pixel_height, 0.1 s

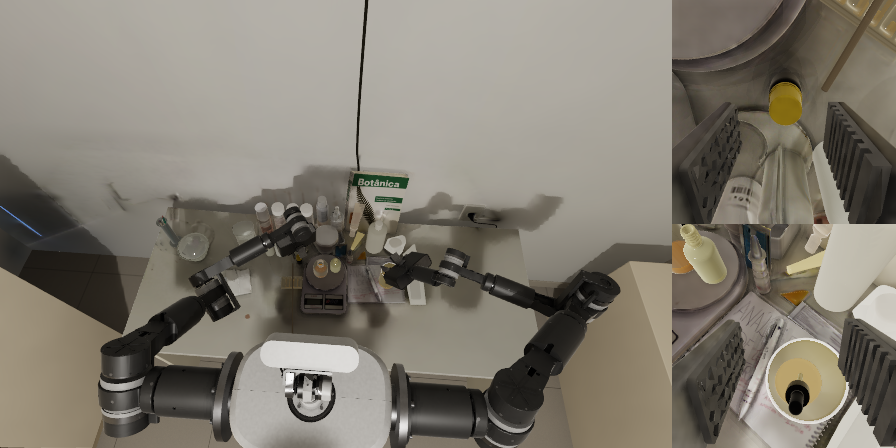R 200 1233 559, -43 74 51, 76 0 65, 45. L -128 1330 649, 0 100 0, -87 0 -50, 39. Camera 1415, 1 86 50, 100 -1 0

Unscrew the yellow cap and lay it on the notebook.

R389264182500500500501 L299254076500500501499
